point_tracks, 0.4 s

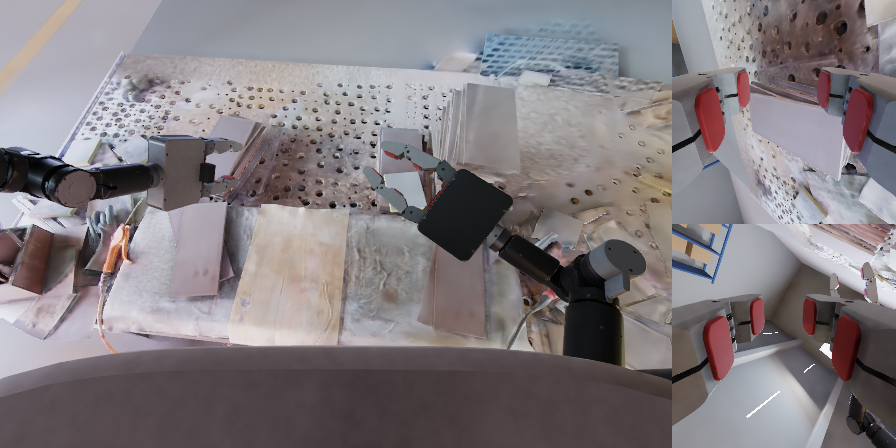R 87 -135 674, -75 -58 31, -58 81 10, 47. L -275 -161 855, 27 -26 93, -25 91 33, 77. Base. Camera 805, -1 -47 -88
0: (425.1, 190.9, 0.637)
1: (386.9, 146.4, 0.671)
2: (367.9, 172.9, 0.678)
10: (204.0, 168.3, 0.744)
11: (230.6, 181.1, 0.871)
12: (235.7, 145.7, 0.839)
base: (0.000, 0.000, 0.000)

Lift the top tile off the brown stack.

0: (425.0, 190.9, 0.637)
1: (387.2, 145.8, 0.671)
2: (367.3, 173.6, 0.678)
10: (203.9, 168.3, 0.744)
11: (230.6, 180.8, 0.871)
12: (235.7, 146.0, 0.839)
base: (0.010, 0.010, 0.039)
